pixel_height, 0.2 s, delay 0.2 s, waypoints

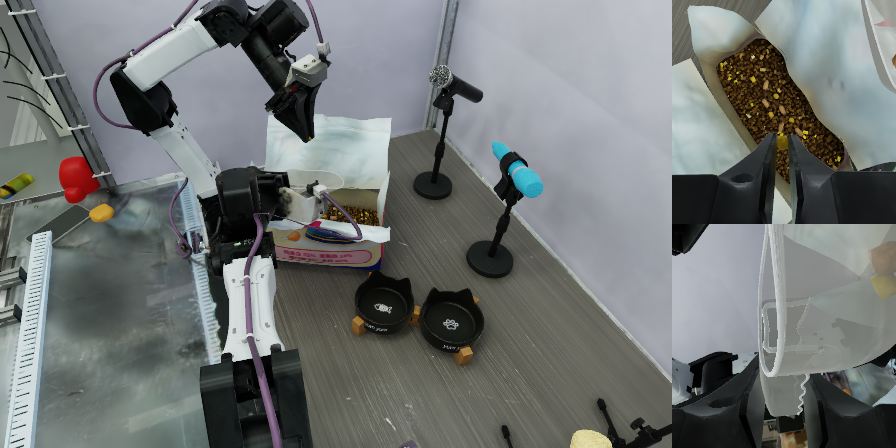R -151 528 632, 14 19 97, 11 97 -20, 27. L -54 493 723, 58 68 -44, -63 4 -77, 7. Camera 843, 0 72 70, 100 0 0

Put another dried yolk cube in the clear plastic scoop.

R255177315501500499473 L306142379499501509493
